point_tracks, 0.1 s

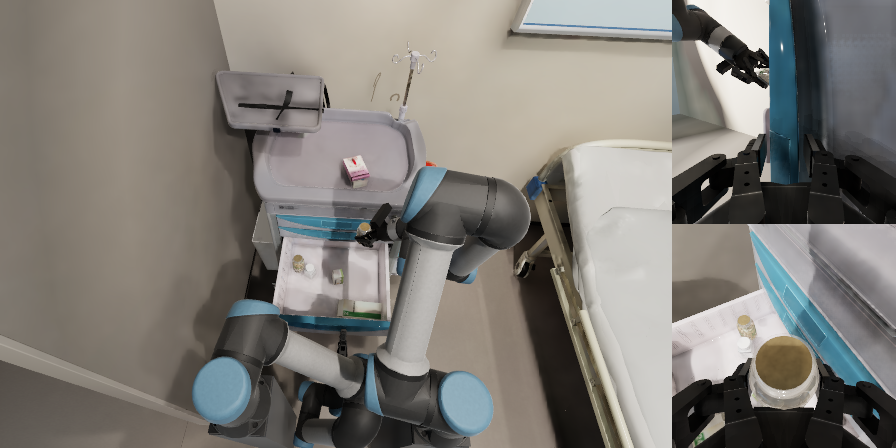R 98 32 1264, -60 9 79, 54 -68 49, 48. L 28 408 1317, 6 -100 -1, 0 -1 100, 34. Camera 1008, 3 -57 -82
0: (387.0, 230.4, 1.169)
1: (358.2, 239.7, 1.247)
2: (367.7, 226.5, 1.281)
10: (341.5, 364.3, 1.318)
11: (343.2, 330.3, 1.344)
12: (343.5, 334.9, 1.290)

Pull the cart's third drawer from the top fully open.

0: (387.0, 230.4, 1.169)
1: (361.2, 235.7, 1.257)
2: (365.1, 230.3, 1.271)
10: (342.2, 365.2, 1.316)
11: (343.8, 331.1, 1.342)
12: (344.1, 335.7, 1.288)
